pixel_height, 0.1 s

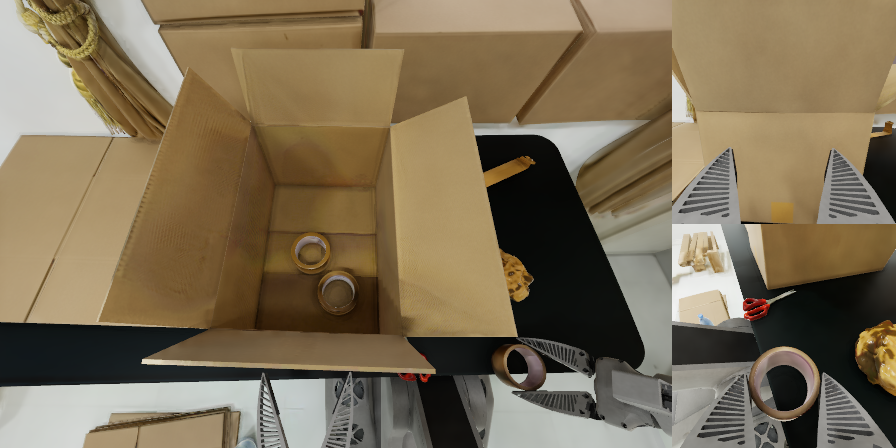R 378 640 -37, -61 76 22, 33 -1 94, 92. L -47 496 -46, -1 15 99, 100 0 1, 120. Camera 698, 0 91 40, 100 0 0

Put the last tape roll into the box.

R537373092499500501492 L307379202500500500499
